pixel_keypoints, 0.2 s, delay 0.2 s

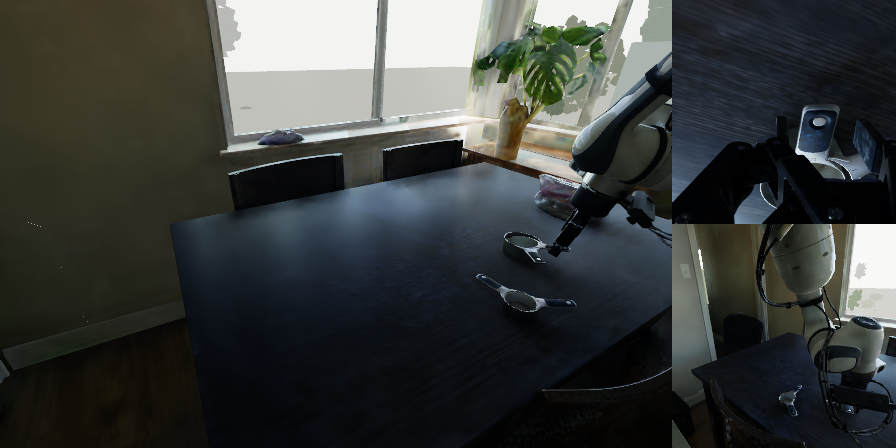R 536 56 809, -19 79 58, -66 33 -67, 53. Camera 475, 0 -89 -46

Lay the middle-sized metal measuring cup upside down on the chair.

R749477507722529504716545510
